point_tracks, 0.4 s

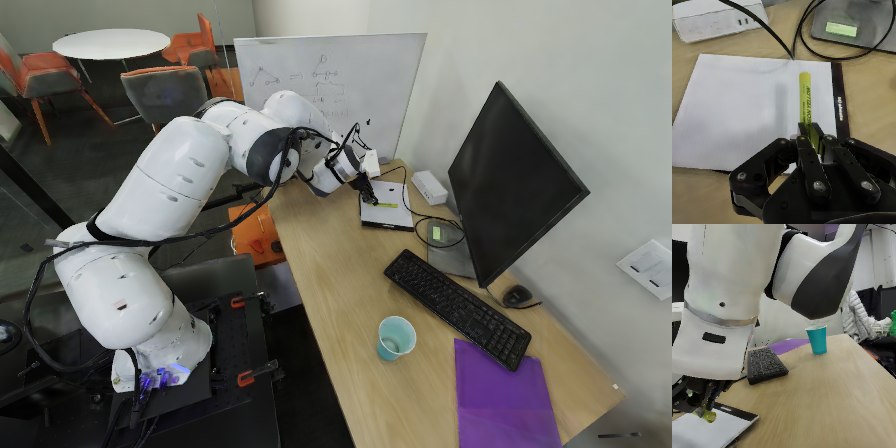R 157 -91 1079, 58 54 61, 0 74 -67, 13. Camera 800, 7 -67 -74
0: (359.3, 182.1, 1.006)
1: (374.7, 198.4, 1.090)
2: (375.5, 204.1, 1.068)

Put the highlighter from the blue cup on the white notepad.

0: (361.0, 186.0, 1.058)
1: (375.9, 200.5, 1.141)
2: (377.0, 203.7, 1.128)
